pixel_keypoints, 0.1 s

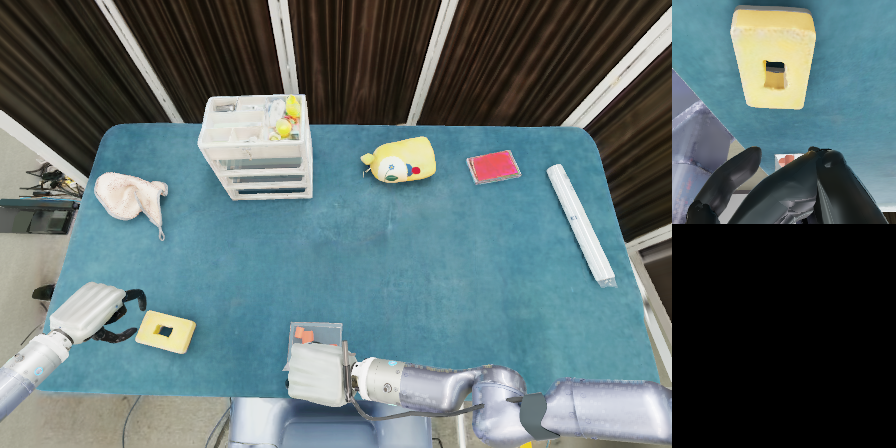R -31 267 631, -1 67 74, -100 -4 1, 26, tips -24 98 108, -43 123 132, -38 81 81, -50 80 68, -57 81 48. L -394 189 718, 56 42 71, 21 -90 38, 33, tips 15 93 117, 35 122 142, 32 78 86, 43 79 71, 57 78 60. Camera 858, 0 -36 -93

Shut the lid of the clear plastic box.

R475686543491732532462728533t500500499i500500500 L238618500309619502296665498t500500499i500500500
